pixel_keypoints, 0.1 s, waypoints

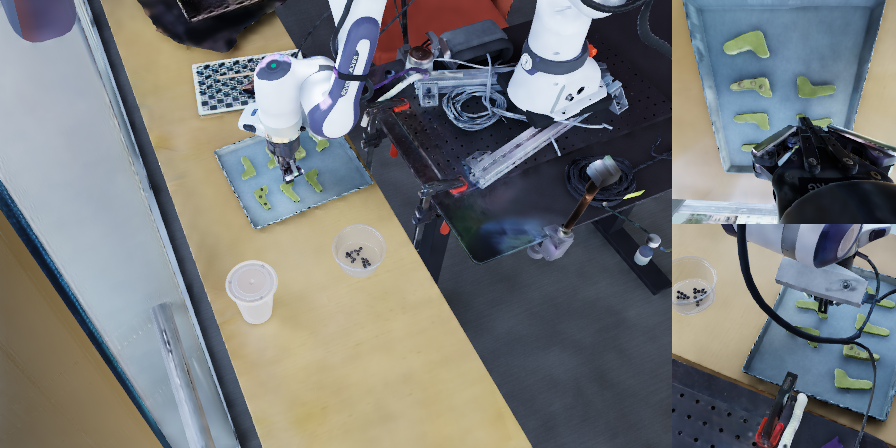R -112 -108 1560, 3 57 82, 46 72 -52, 5. Camera 1241, 0 -58 -82

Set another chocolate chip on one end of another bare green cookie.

R447380497448427495452436498
